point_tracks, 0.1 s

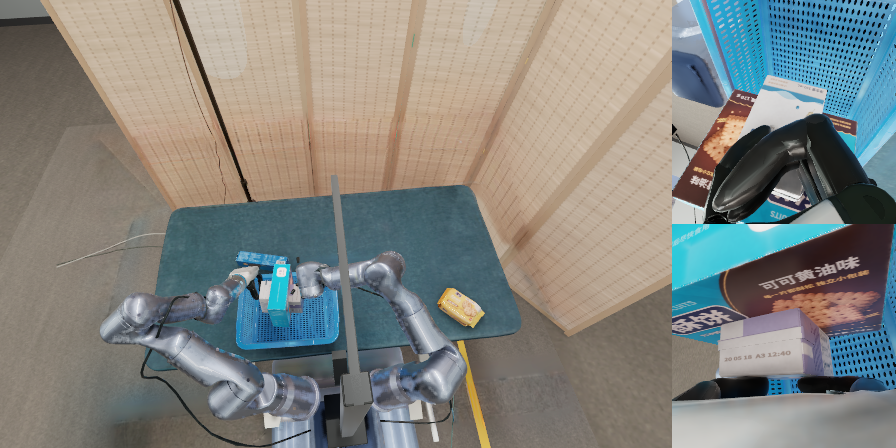R -107 237 1151, -56 73 39, 5 -44 90, 21, tips -17 96 112, -34 118 133, -35 78 86, -47 79 69, -62 78 62. L -252 233 1145, 57 66 49, -4 -57 82, 22, tips 18 96 111, 39 119 131, 37 79 83, 48 81 66, 63 81 57. Camera 1277, -1 -56 -83
0: (323.6, 270.4, 1.103)
1: (303.3, 298.7, 1.132)
2: (304.9, 291.1, 1.169)
3: (-0.017, 0.096, 0.112)
4: (-0.034, 0.118, 0.133)
5: (-0.035, 0.078, 0.086)
6: (-0.047, 0.079, 0.069)
7: (-0.062, 0.078, 0.062)
10: (234.5, 272.7, 1.086)
11: (261.0, 289.6, 1.162)
12: (259.2, 298.9, 1.128)
13: (0.018, 0.096, 0.111)
14: (0.039, 0.119, 0.131)
15: (0.037, 0.079, 0.083)
16: (0.048, 0.081, 0.066)
17: (0.063, 0.081, 0.057)

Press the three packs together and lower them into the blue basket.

0: (319.2, 270.6, 1.099)
1: (298.1, 298.9, 1.125)
2: (299.4, 291.3, 1.161)
6: (-0.046, 0.079, 0.069)
10: (239.6, 273.3, 1.087)
11: (266.5, 290.8, 1.158)
12: (264.5, 299.7, 1.125)
